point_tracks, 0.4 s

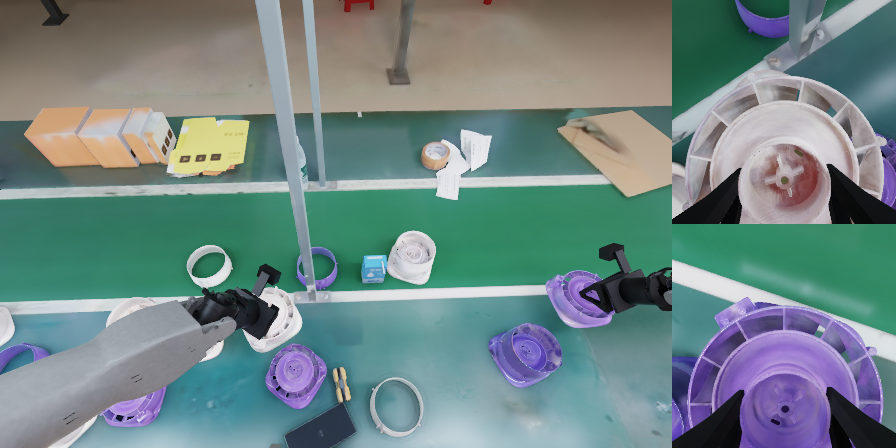R 623 161 805, -15 18 97, 94 -29 20, 49. L -164 203 770, 21 22 95, 86 42 -29, 50. Base. Head 0 55. Camera 937, 0 -58 -82
0: (645.1, 291.1, 0.688)
1: (581.6, 295.1, 0.798)
2: (604.0, 285.7, 0.812)
10: (240.1, 313.3, 0.655)
11: (277.6, 319.0, 0.759)
12: (253.7, 303.9, 0.780)
base: (0.000, 0.000, 0.000)
head: (0.000, 0.962)

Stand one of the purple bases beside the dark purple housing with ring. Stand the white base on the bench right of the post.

0: (646.9, 309.6, 0.713)
1: (586.8, 310.8, 0.823)
2: (605.9, 302.7, 0.835)
10: (264.2, 327.5, 0.648)
11: (297.5, 331.7, 0.752)
12: (277.4, 317.1, 0.771)
